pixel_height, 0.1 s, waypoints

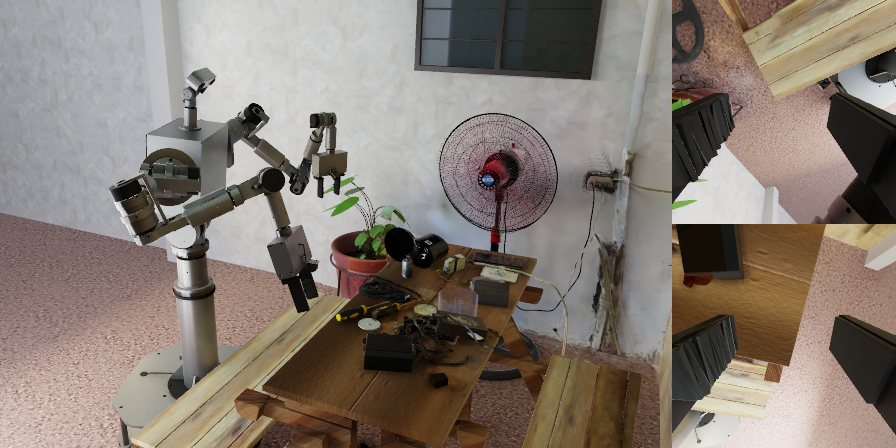R -68 649 1262, 30 94 -15, -21 -9 -97, 72. L -30 707 2300, -4 100 2, -77 -2 -63, 72. Camera 875, 0 34 94, 100 0 0

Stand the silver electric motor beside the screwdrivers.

R324282256498494495500 L329192168500500500500
